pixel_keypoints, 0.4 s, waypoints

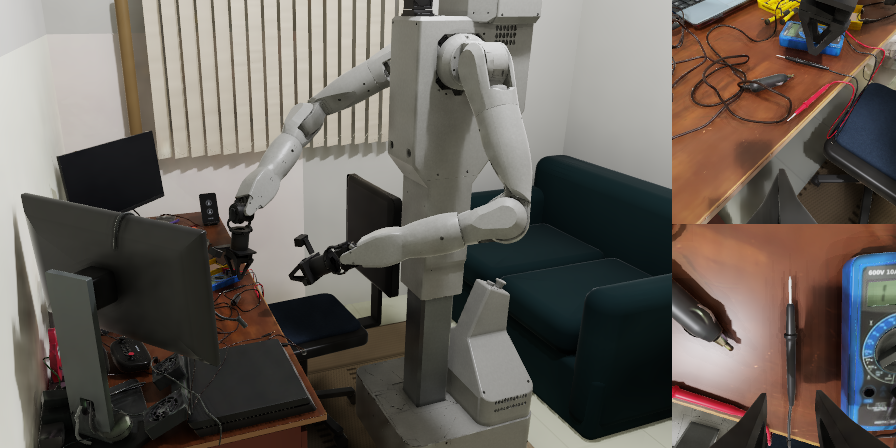R -321 165 1949, -11 96 25, -65 -26 71, 29. L -129 156 1774, -78 32 54, 46 -30 84, 0. Base. Camera 876, 0 -94 -34

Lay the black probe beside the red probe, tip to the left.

R405524500407581497397573501 L491562495461577495457581495
